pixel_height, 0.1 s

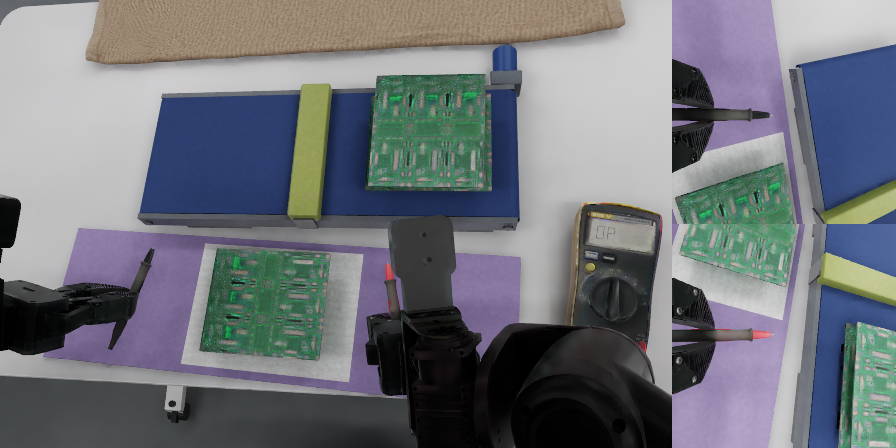R -47 685 146, -20 89 42, 98 17 10, 12. L -375 688 185, 30 89 35, 93 -18 -33, 12. Camera 752, -16 92 35, 99 17 0

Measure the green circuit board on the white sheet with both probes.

R406318056511491492488 L125296054514510505488
